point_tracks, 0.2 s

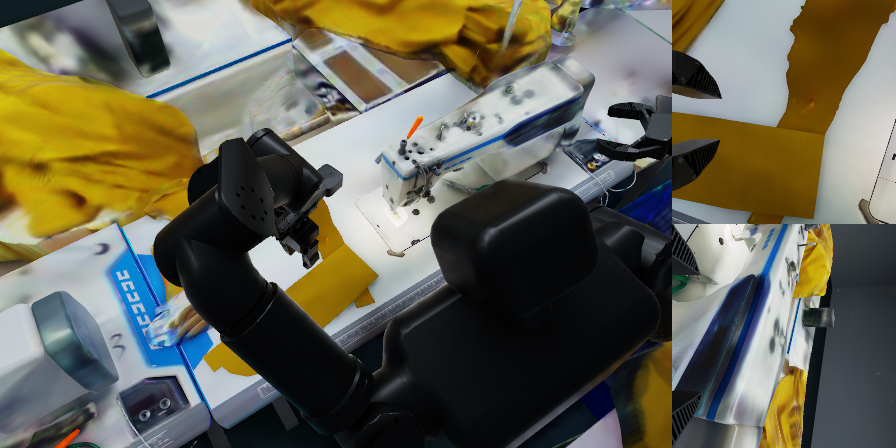R 556 -210 1113, -84 -26 48, 48 -77 43, 94. L -75 67 1091, 4 49 87, 75 56 -35, 38. Camera 1053, 0 -53 -85
0: (658.9, 135.9, 1.056)
1: (588.1, 144.7, 1.089)
2: (602.2, 108.1, 1.138)
10: (294.4, 228.2, 0.987)
11: (310.7, 264.1, 1.081)
12: (290.5, 247.9, 1.101)

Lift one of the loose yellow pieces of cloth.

10: (298.6, 227.6, 1.001)
11: (313.0, 264.2, 1.093)
12: (293.8, 247.8, 1.114)
